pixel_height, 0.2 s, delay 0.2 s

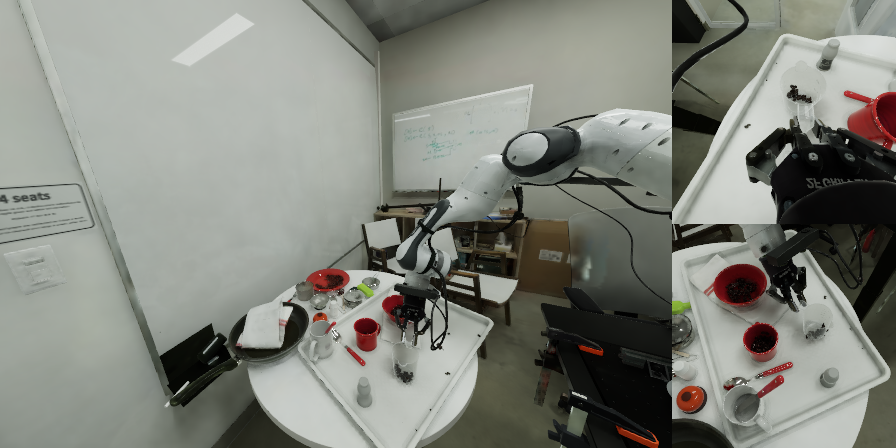R 206 587 587, -32 76 -56, -87 0 50, 24. Camera 658, -2 26 97, 100 7 0

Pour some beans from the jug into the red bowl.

R409341071500500500534
